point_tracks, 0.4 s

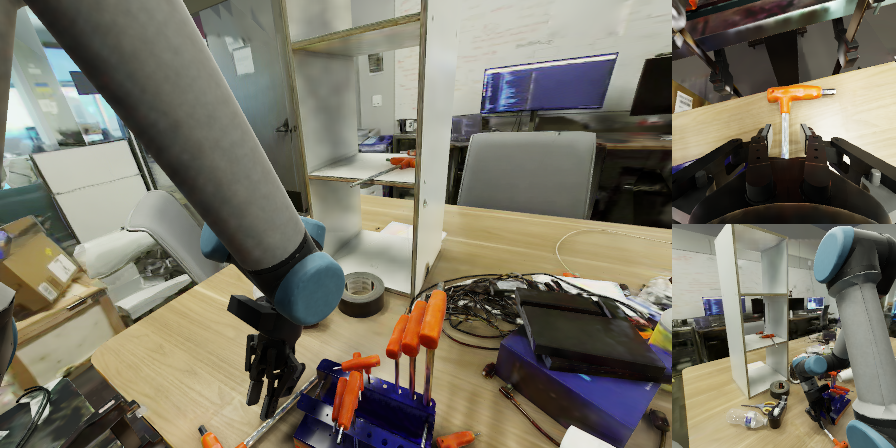R -121 285 447, -23 97 -11, -73 -10 67, 34. Camera 496, -8 -91 -42
0: (280.6, 325.3, 0.460)
1: (271.2, 408.8, 0.429)
2: (252.9, 391.1, 0.466)

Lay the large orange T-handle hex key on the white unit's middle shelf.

0: (278.4, 337.5, 0.456)
1: (269.0, 422.9, 0.425)
2: (250.7, 403.9, 0.462)
